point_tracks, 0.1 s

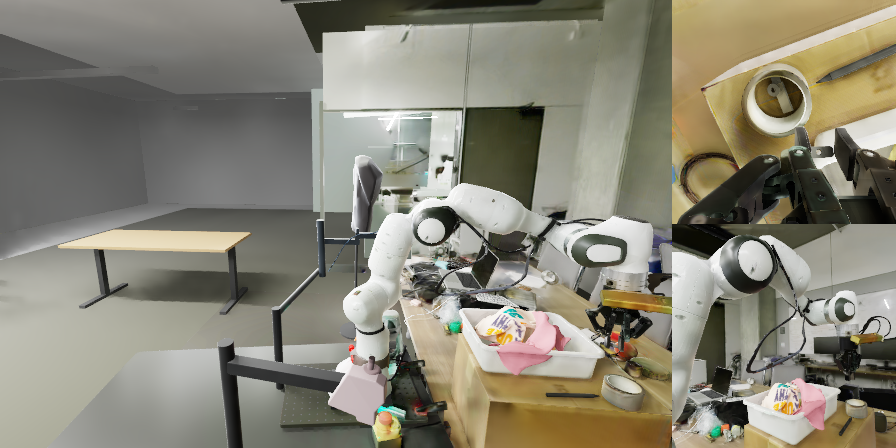R 749 322 851, 5 97 23, -90 -6 44, 20. Camera 913, 0 -98 -20
0: (621.3, 302.9, 0.823)
1: (623.9, 345.3, 0.842)
2: (604.7, 342.0, 0.860)

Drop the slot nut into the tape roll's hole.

0: (633.7, 322.5, 0.821)
1: (632.1, 364.1, 0.842)
2: (622.1, 362.3, 0.851)
